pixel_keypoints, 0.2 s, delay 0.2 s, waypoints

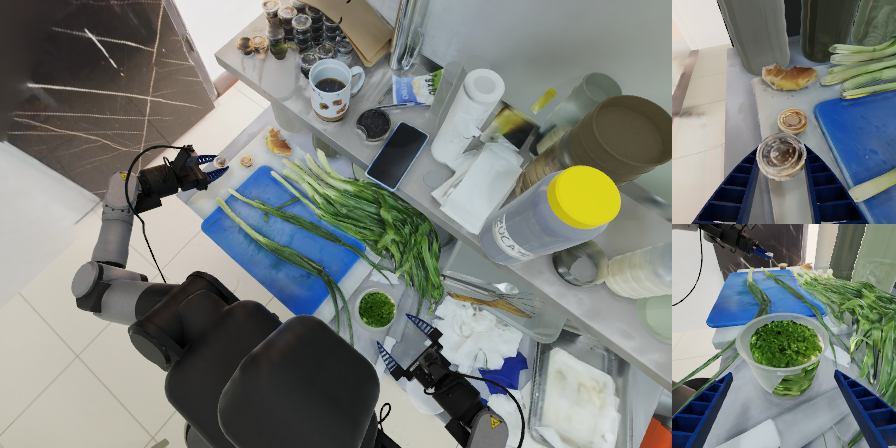R 157 285 889, -63 -59 50, 75 -63 20, 102. L -357 -186 1043, 72 -37 59, 59 78 -23, 39. Camera 1014, 0 -31 -95

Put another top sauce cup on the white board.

R593715500541686499576635501 L358437519399430515391413514
